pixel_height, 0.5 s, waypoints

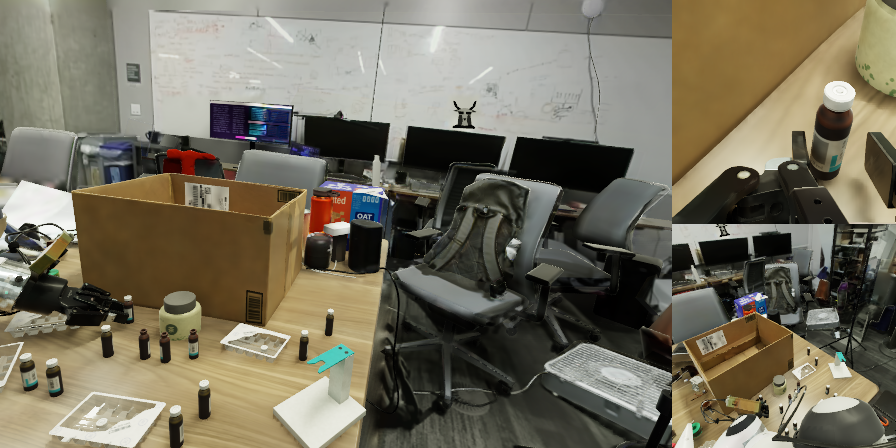R -427 421 644, 79 46 41, 46 -1 -89, 32. Camera 449, 2 27 96, 100 -9 0

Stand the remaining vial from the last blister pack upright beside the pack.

R102299064514516525501
